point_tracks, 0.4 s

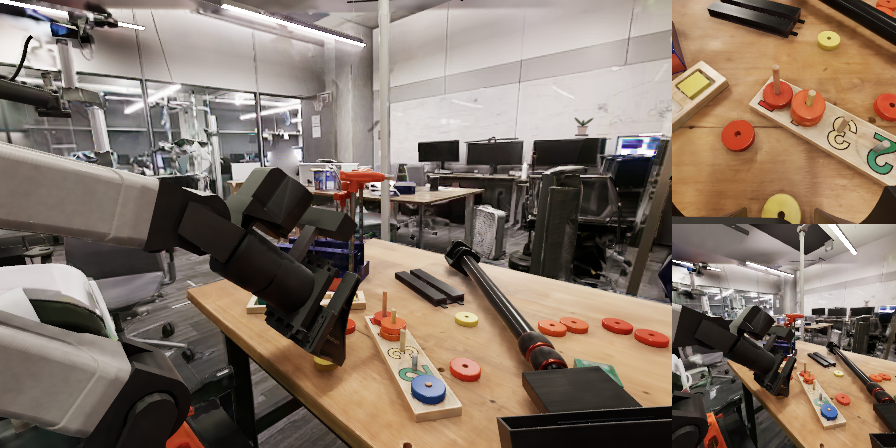R -18 164 438, 58 55 61, 65 14 -75, 58. Camera 276, -3 -98 -21
0: (256.8, 313.8, 0.365)
1: (305.2, 337.3, 0.467)
2: (342.4, 362.1, 0.408)

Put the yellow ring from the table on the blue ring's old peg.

0: (255.8, 321.3, 0.365)
1: (304.6, 342.9, 0.467)
2: (341.6, 368.7, 0.409)
